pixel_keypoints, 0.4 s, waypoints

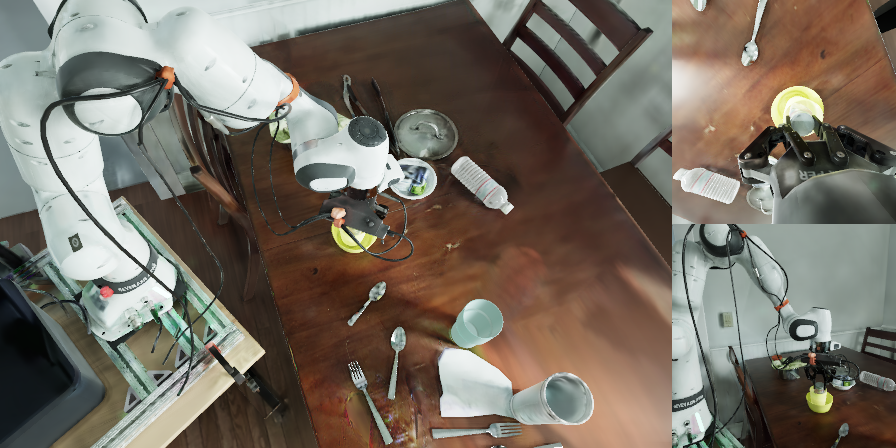R 50 -8 1088, -1 46 89, -94 -31 14, 42. Camera 1066, 2 -46 -89

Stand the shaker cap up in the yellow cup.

R523458501525498503514492499
